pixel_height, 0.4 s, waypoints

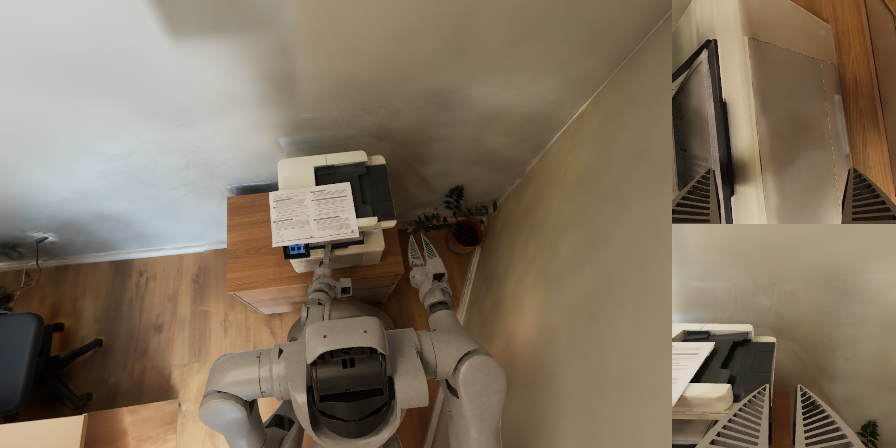R 233 1042 368, -9 37 92, 99 -1 10, 22. L -53 1289 372, 6 72 69, -3 70 -72, 118. Camera 1465, -2 93 38, 100 2 0

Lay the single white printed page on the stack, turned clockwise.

R417239423500500500502 L327251163500500500501
